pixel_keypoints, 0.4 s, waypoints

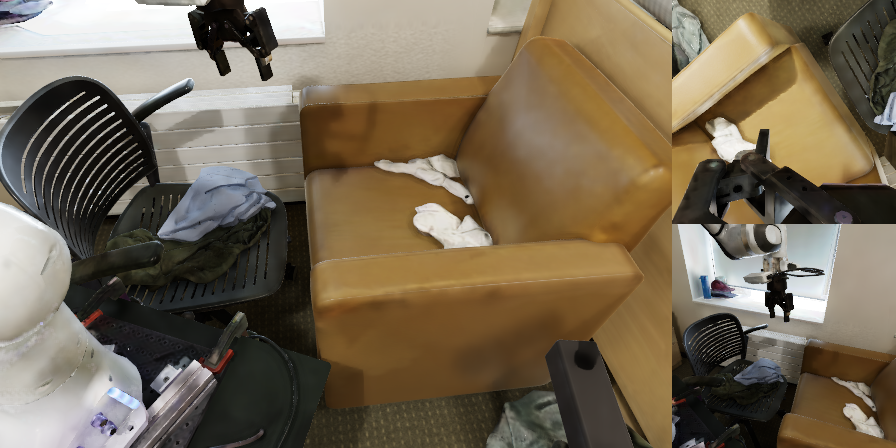R -147 -240 728, 18 73 66, -83 -24 50, 88. Camera 642, -1 -66 -75

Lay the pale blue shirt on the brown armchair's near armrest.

R372201710413296709374284689
